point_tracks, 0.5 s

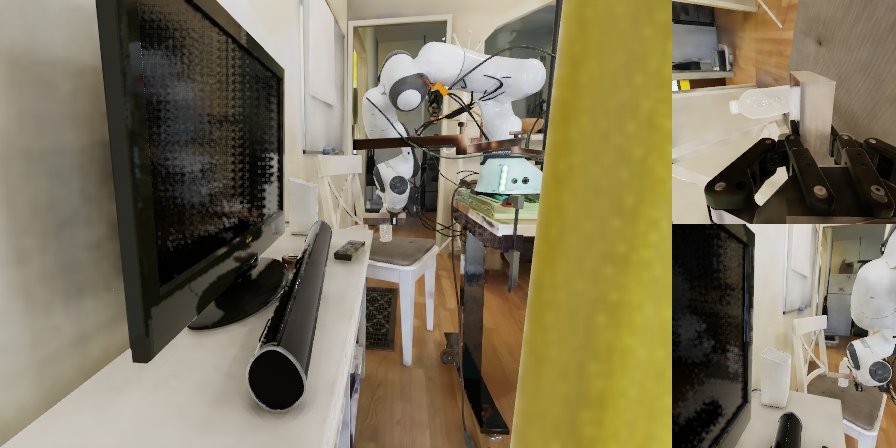R 258 -33 1605, 9 32 94, -4 95 -31, 29. Camera 319, 0 -98 -21
0: (394.7, 207.2, 1.491)
1: (392.9, 211.6, 1.612)
2: (393.0, 221.9, 1.597)

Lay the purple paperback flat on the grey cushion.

0: (393.9, 225.1, 1.529)
1: (392.8, 231.1, 1.646)
2: (392.7, 235.2, 1.639)
